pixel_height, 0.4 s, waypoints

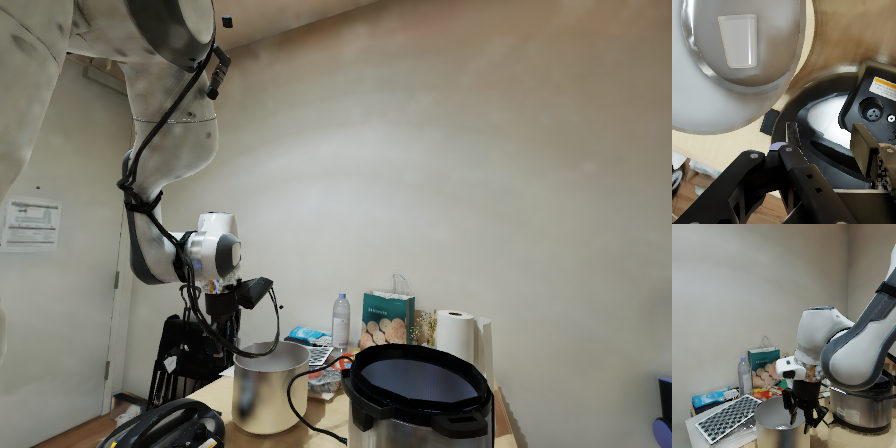R -256 280 681, 4 98 20, -7 21 -98, 43. Camera 484, 0 -7 100, 100 -4 0

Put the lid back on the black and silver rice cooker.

R199369176488432495510
